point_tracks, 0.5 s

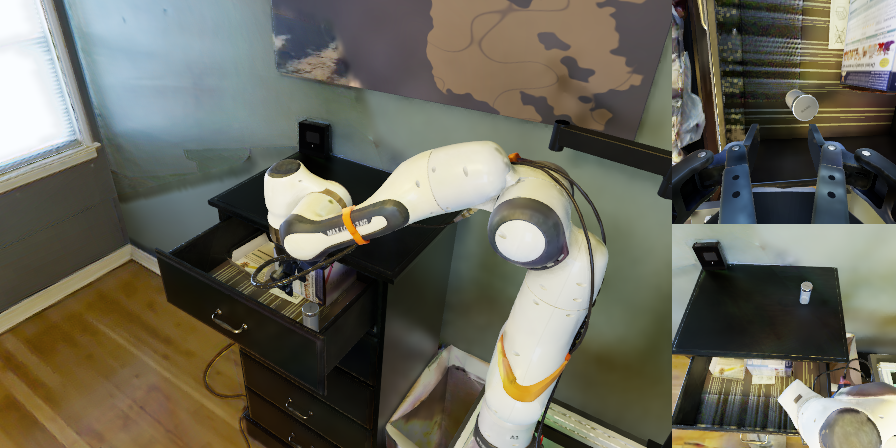R -98 148 1207, 2 75 66, 55 -56 62, 48. Camera 791, 0 -84 -55
0: (291.8, 249.5, 1.127)
1: (286.8, 294.2, 1.186)
2: (303.9, 276.3, 1.228)

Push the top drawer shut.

0: (237.8, 298.2, 1.059)
1: (248.2, 324.6, 1.153)
2: (253.5, 317.6, 1.162)
